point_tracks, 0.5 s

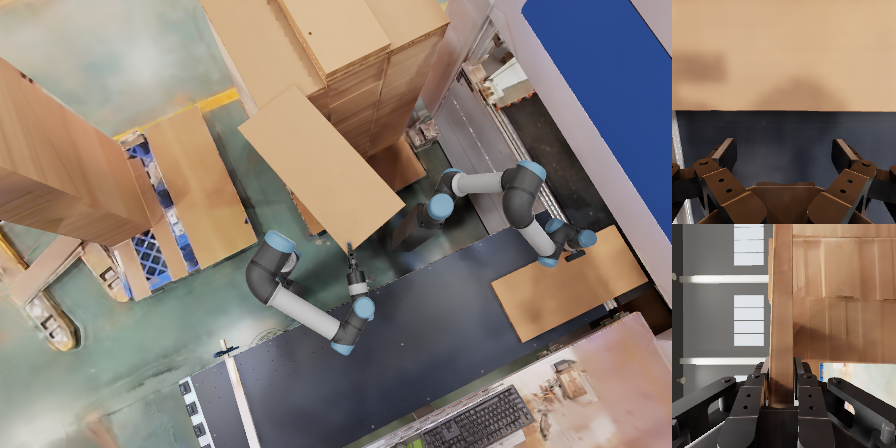R 55 95 1539, -20 -96 20, 0 20 98, 18. L 1110 123 1918, 0 21 98, -91 40 -8, 85. Camera 1941, 0 -20 -98
0: (355.4, 275.5, 1.515)
1: (349.4, 246.2, 1.520)
2: (349.1, 247.5, 1.557)
10: (565.1, 244.2, 1.801)
11: (542.3, 251.9, 1.914)
12: (560.0, 243.7, 1.922)

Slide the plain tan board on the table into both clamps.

0: (355.4, 275.5, 1.515)
1: (349.4, 246.5, 1.529)
2: (349.2, 247.2, 1.549)
10: (563.6, 246.9, 1.819)
11: (541.0, 254.3, 1.932)
12: (558.5, 246.2, 1.940)
